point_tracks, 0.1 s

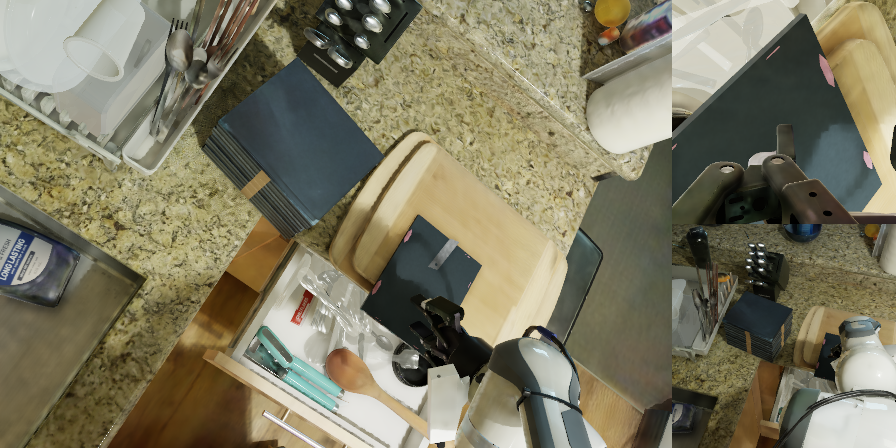R 132 145 996, -51 -44 74, -6 -84 -54, 54. Camera 1000, 36 -17 -92
0: (467.3, 359.0, 0.908)
1: (417.3, 331.0, 1.016)
2: (418.1, 296.1, 0.976)

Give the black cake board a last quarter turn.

0: (450.2, 395.7, 0.899)
1: (403.6, 354.8, 1.005)
2: (409.0, 322.9, 0.961)
